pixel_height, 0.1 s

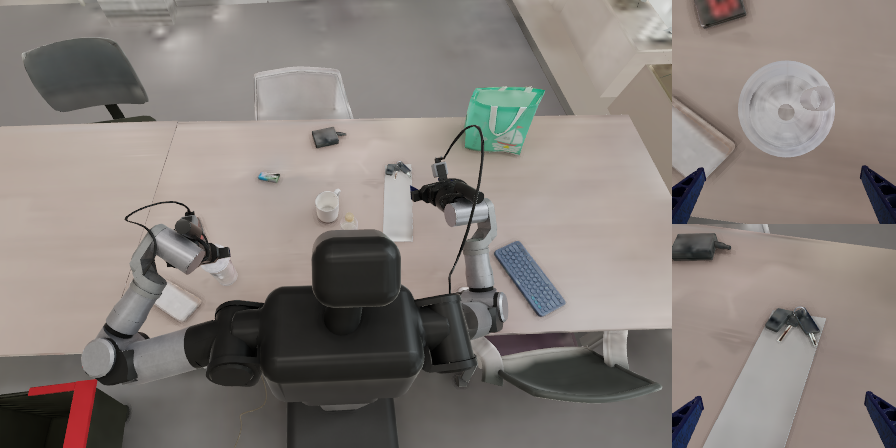R 315 1081 721, -24 57 79, 96 0 29, 103. L -380 1049 427, -7 94 34, 98 1 19, 103. Camera 1309, 1 89 46, 100 -1 0

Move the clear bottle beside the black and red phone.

L209258240500500500500
